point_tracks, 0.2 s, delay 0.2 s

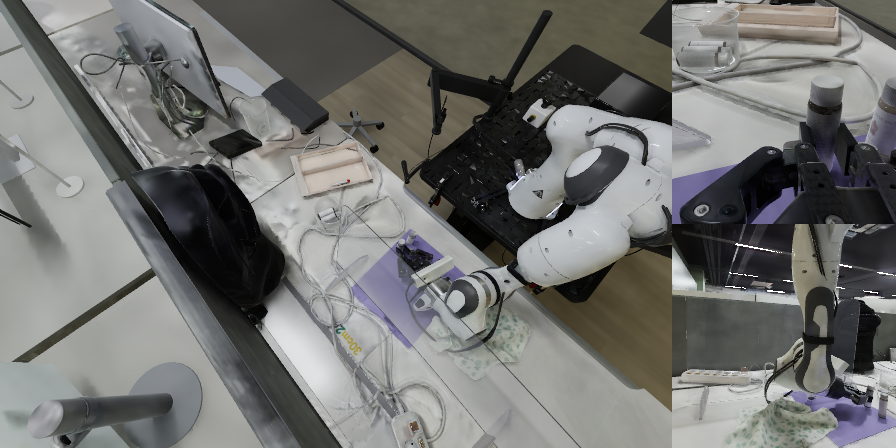R 225 87 1061, -45 -62 64, 89 -40 23, 22. Camera 1032, 0 -45 -89
0: (424.1, 275.2, 0.985)
1: (396.7, 252.2, 1.056)
2: (407.0, 246.9, 1.066)

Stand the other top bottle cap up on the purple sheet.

0: (423.5, 275.9, 0.984)
1: (398.6, 251.3, 1.057)
2: (403.4, 248.9, 1.062)
